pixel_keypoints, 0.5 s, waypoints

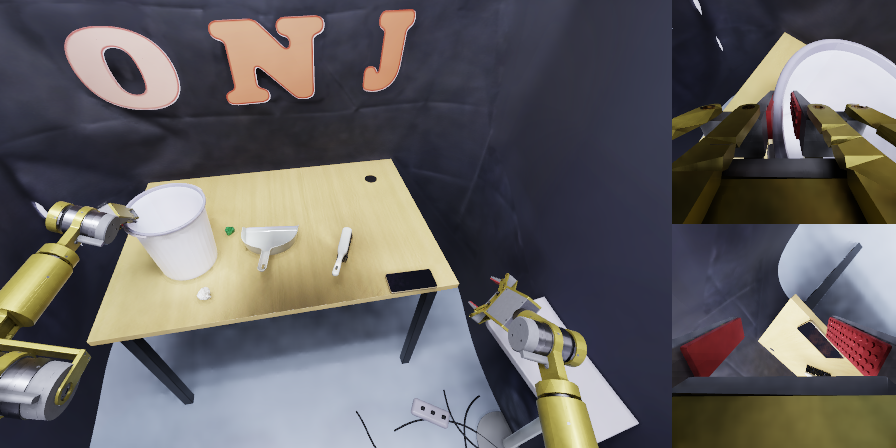R 420 194 918, 1 -8 100, -64 77 7, 83. L -630 -8 973, -24 2 97, 81 -55 21, 15. Base. Camera 922, 0 -71 -70

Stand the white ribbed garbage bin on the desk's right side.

R665620500659585501629615499 L274489489295488489289494492 B500500500
